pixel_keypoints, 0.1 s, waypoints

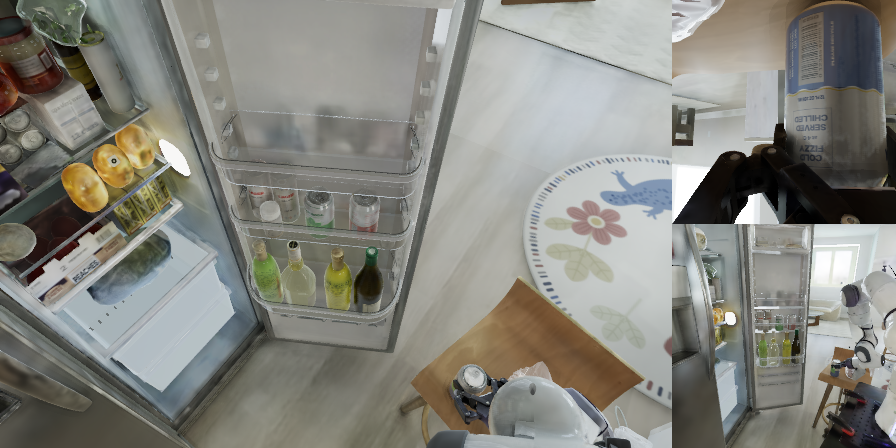R 313 364 1011, -29 -35 89, -94 25 -21, 67. Camera 1710, 0 -61 -79

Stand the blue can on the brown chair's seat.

R664789502650721503614743501
